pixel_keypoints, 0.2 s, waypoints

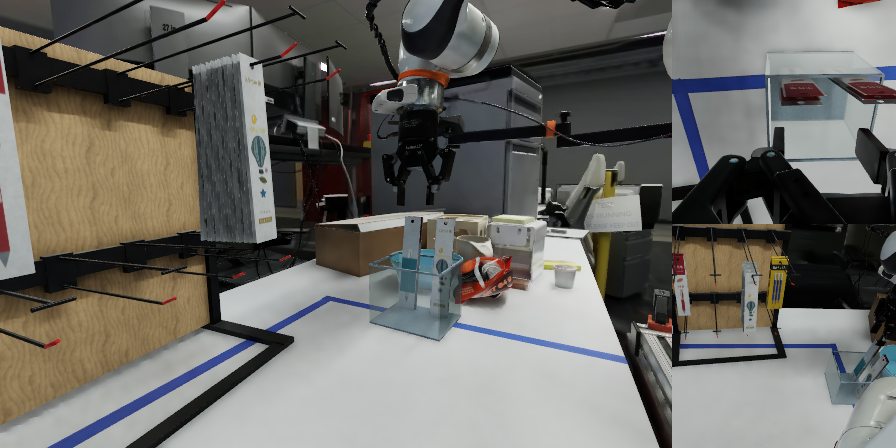R 152 -44 651, -5 100 0, 80 4 -61, 53. Camera 267, -2 -99 -13

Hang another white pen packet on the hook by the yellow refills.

R578380509555471510593473506
